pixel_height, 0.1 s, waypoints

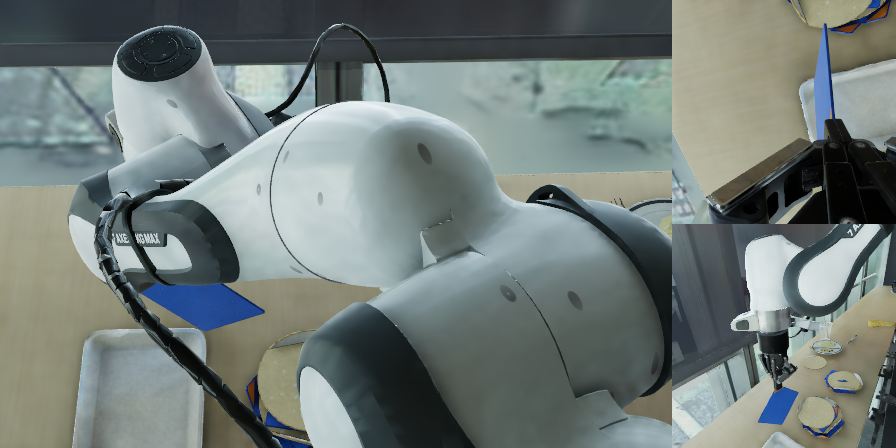R -151 1004 581, -2 100 0, -19 -1 -98, 2. Camera 1211, 0 85 53, 100 0 0

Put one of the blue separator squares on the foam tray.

R162265197500502498498
